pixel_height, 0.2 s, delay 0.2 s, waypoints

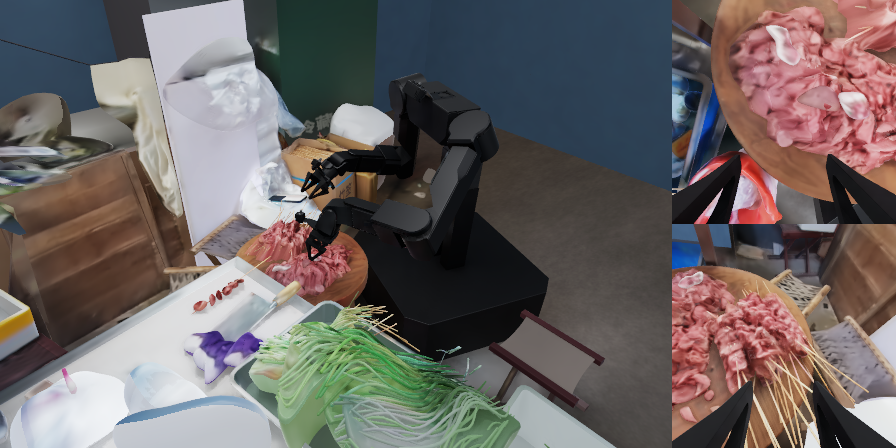R -107 951 1594, -71 51 -48, -63 -16 76, 46. L -64 967 1256, -34 94 4, 37 10 92, 67. Camera 1116, 0 56 83, 100 0 0

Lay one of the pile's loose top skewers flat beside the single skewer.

R318198136520473495474 L330253171508481523501
